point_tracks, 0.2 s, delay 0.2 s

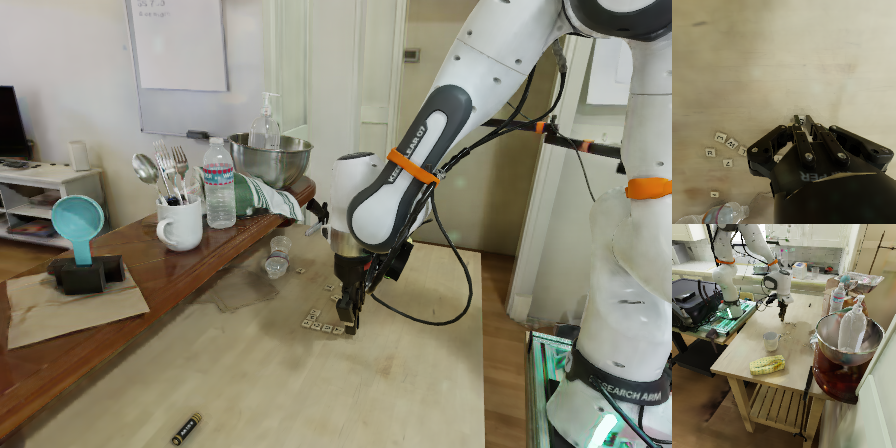R 33 206 819, -1 94 34, -34 32 -89, 17. Camera 517, 4 -93 -37
0: (353.5, 272.2, 0.779)
1: (355.0, 320.7, 0.836)
2: (349.4, 330.6, 0.803)

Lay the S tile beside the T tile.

0: (353.9, 274.7, 0.781)
1: (352.8, 323.1, 0.837)
2: (349.1, 330.5, 0.813)
